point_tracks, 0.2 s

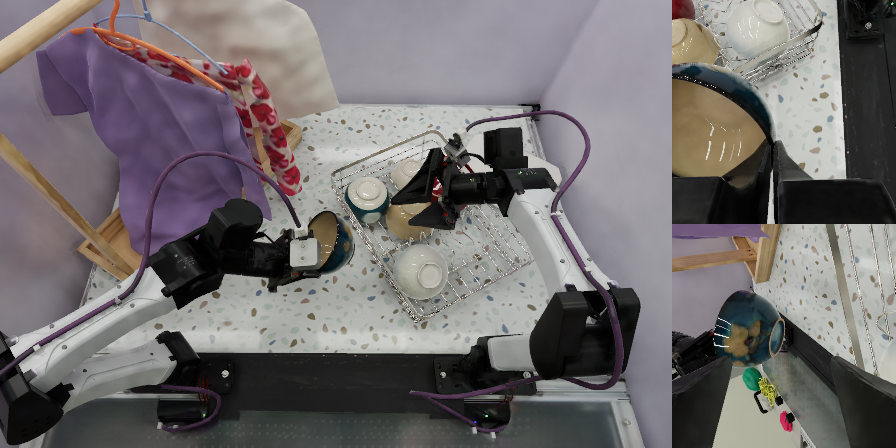R 132 -31 837, -83 0 55, 50 44 75, 84. L -35 85 790, 88 13 45, 4 93 -36, 4. Camera 952, 0 -48 -87
0: (468.7, 206.3, 0.770)
1: (394.7, 194.4, 0.798)
2: (415.5, 220.2, 0.875)
10: (251.8, 265.0, 0.737)
11: (316.7, 277.7, 0.786)
12: (316.4, 264.9, 0.795)

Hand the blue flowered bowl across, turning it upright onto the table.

0: (465.9, 196.6, 0.769)
1: (395.0, 191.0, 0.828)
2: (427.3, 214.4, 0.890)
10: (250.3, 271.9, 0.737)
11: (304.0, 291.2, 0.811)
12: (304.9, 280.6, 0.818)
